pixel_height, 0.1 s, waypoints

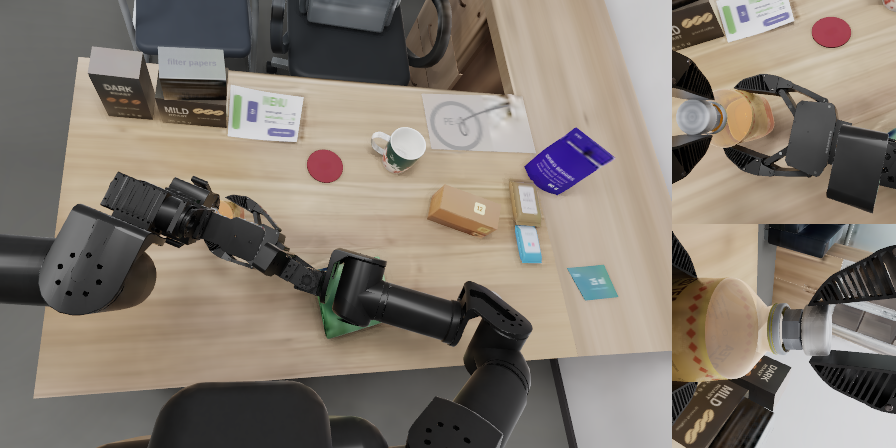R -67 823 293, -82 16 55, 48 -34 81, 76. L -74 712 252, 15 94 31, -33 34 -88, 30. Camera 946, 20 92 33, 98 -21 0

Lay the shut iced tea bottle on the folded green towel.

R216215123500500500458 L207216226499500500470
